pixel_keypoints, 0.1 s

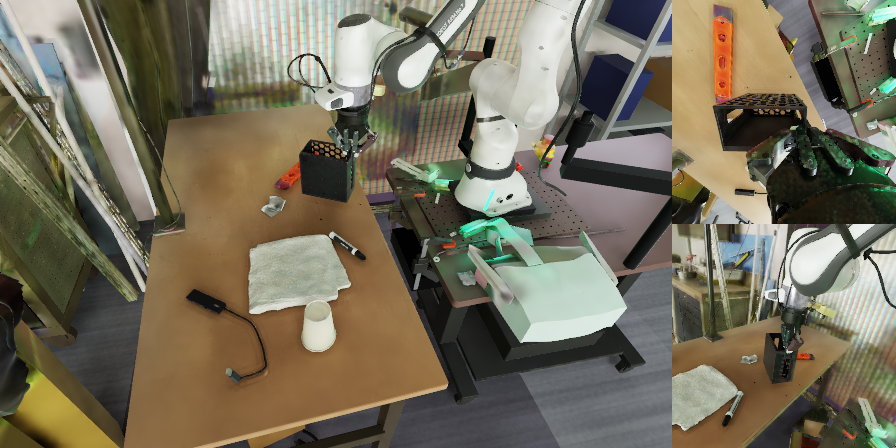R 40 -171 1070, 0 74 67, 95 20 -22, 7. Camera 764, 0 -73 -69

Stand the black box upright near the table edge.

R511322526506382524513384527
